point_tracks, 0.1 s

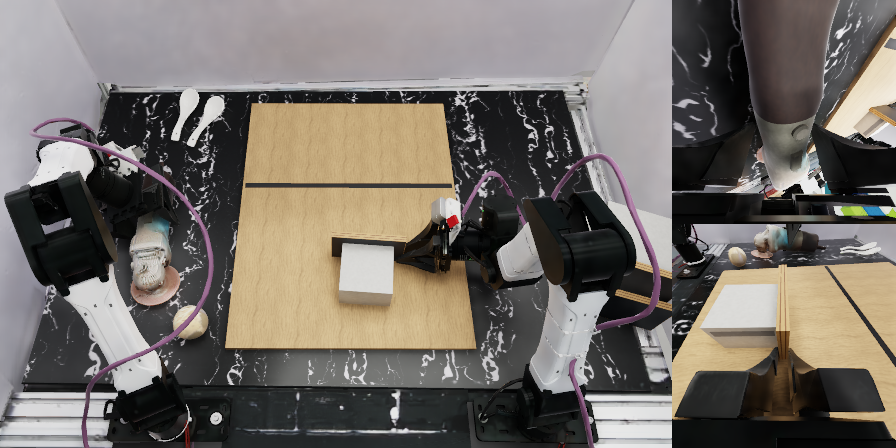R 129 56 1040, -99 -1 15, 9 -85 52, 13. L -358 4 1071, 40 33 86, 89 -36 -27, 89. Camera 953, 0 -51 -86
0: (466.8, 254.4, 1.022)
1: (402.6, 260.5, 1.031)
2: (403.1, 245.4, 1.049)
10: (109.6, 204.0, 0.968)
11: (177.8, 215.7, 1.056)
12: (133.6, 235.8, 1.085)

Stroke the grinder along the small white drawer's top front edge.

0: (466.7, 254.2, 1.022)
1: (402.7, 257.5, 1.035)
2: (403.0, 248.3, 1.045)
10: (109.6, 203.4, 0.968)
11: (169.2, 218.8, 1.062)
12: (141.2, 231.3, 1.081)
